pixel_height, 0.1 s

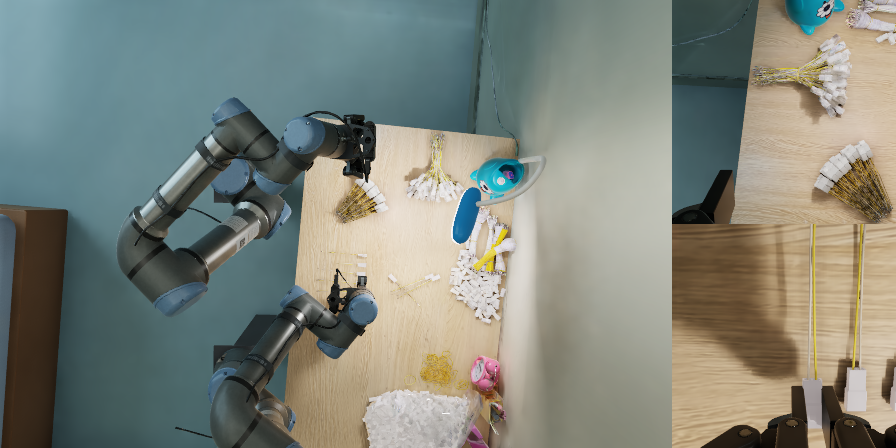R 79 1961 -272, 0 100 1, 8 -1 100, 11. L 83 1562 138, 49 87 -2, -2 -1 -100, 87. Camera 1995, 0 100 -3, 100 0 0

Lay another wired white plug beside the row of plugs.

R360293022500500500489 L368149433500500500501
